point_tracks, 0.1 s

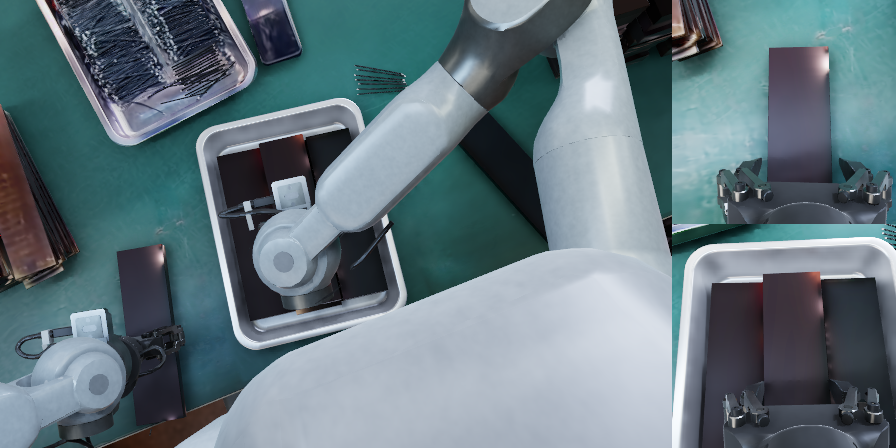R -57 -5 1017, -7 -12 99, 97 -23 4, 73. L -288 169 1007, -4 -5 100, 99 -17 3, 88. Camera 1048, 0 -17 -99
0: (300.1, 230.6, 0.898)
1: (270.1, 227.7, 1.015)
2: (328.4, 214.0, 1.019)
10: (126.8, 352.5, 0.888)
11: (183.8, 327.4, 1.009)
12: (114.0, 339.7, 1.006)

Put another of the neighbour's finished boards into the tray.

0: (300.1, 229.8, 0.890)
1: (266.4, 227.7, 1.007)
2: (332.0, 212.3, 1.010)
10: (127.8, 352.5, 0.892)
11: (181.6, 328.1, 1.013)
12: (117.6, 339.3, 1.010)
